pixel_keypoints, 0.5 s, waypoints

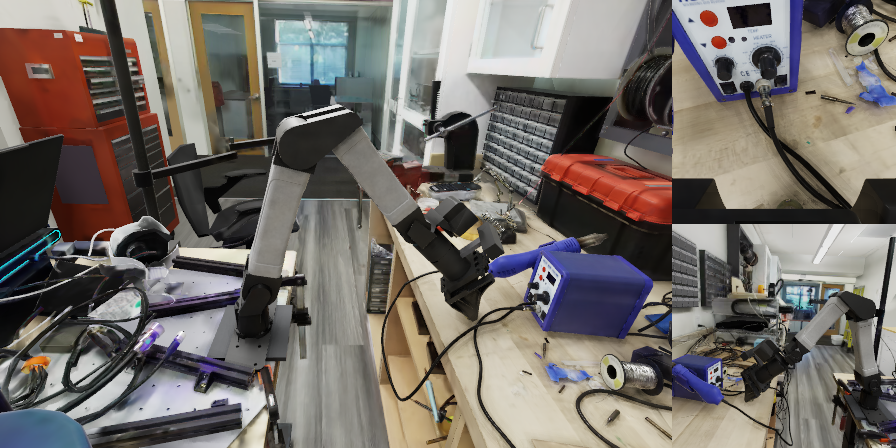R 280 179 678, 72 68 12, -26 43 -86, 37. Camera 467, 3 -90 -44

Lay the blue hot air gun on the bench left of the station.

R593574502631620497633644505
